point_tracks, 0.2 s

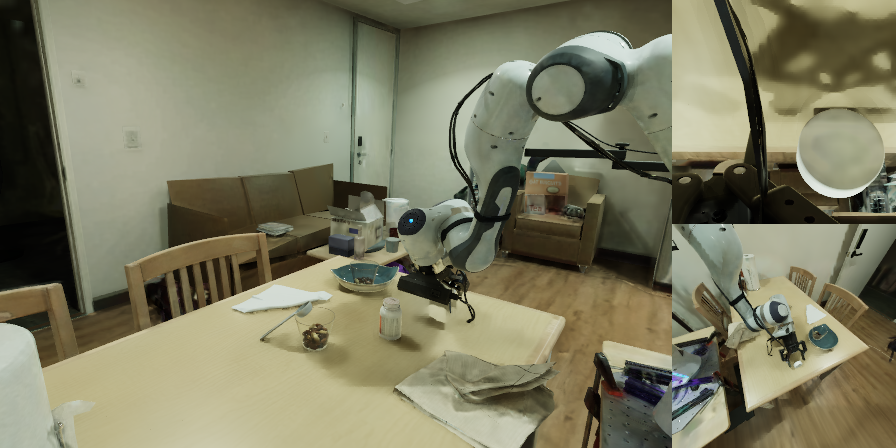R 317 186 1110, 43 56 71, -78 -16 60, 80. Camera 469, 1 -97 -24
0: (436.5, 268.8, 1.025)
1: (464.1, 293.5, 1.079)
2: (430.6, 284.4, 1.140)

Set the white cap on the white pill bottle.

0: (436.5, 268.8, 1.025)
1: (457.1, 291.5, 1.092)
2: (437.1, 286.2, 1.128)
